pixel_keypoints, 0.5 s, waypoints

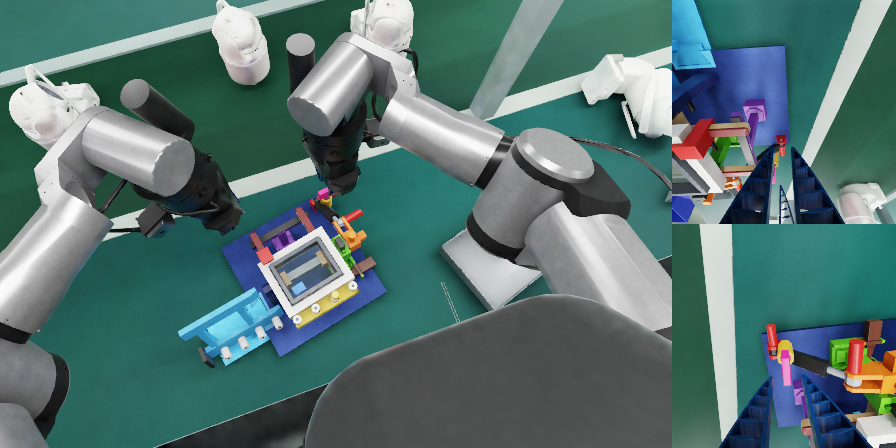R -17 -70 818, -5 36 93, 48 83 -29, 28. L -164 -30 766, 20 21 96, -49 -82 28, 16. Camera 878, 0 -33 -94

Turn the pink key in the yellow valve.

R493404538485438532496465534 L369442500399462499406484501
